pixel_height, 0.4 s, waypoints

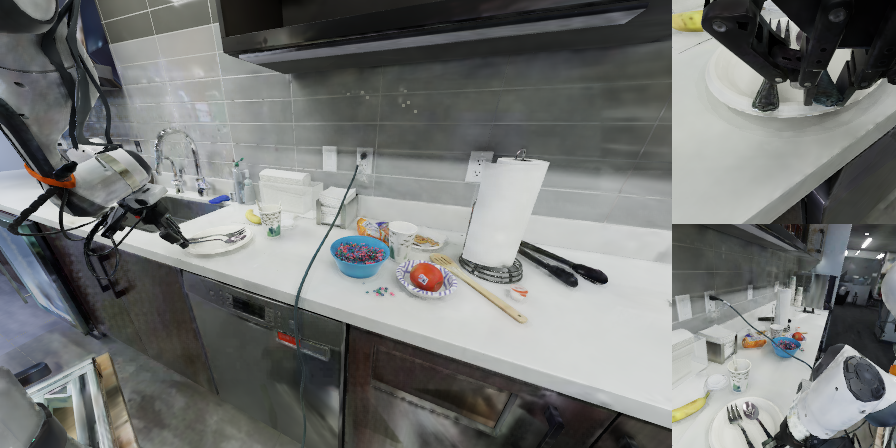R -502 360 663, 31 91 27, 52 7 -85, 24. Camera 402, 0 40 92, 100 -1 0

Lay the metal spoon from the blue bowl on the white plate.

R183243042500499501477
